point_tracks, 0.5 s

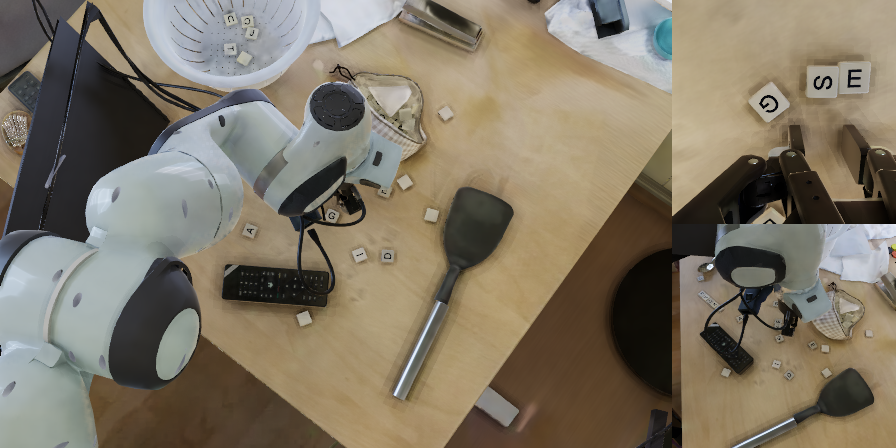R 2 -55 1472, 0 26 97, -45 -86 23, 31. Camera 1421, 0 -26 -97
0: (336.9, 164.6, 1.356)
1: (344.3, 203.1, 1.466)
2: (329.7, 175.3, 1.478)

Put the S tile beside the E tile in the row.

0: (325.5, 170.3, 1.354)
1: (333.7, 208.6, 1.463)
2: (319.1, 180.5, 1.476)
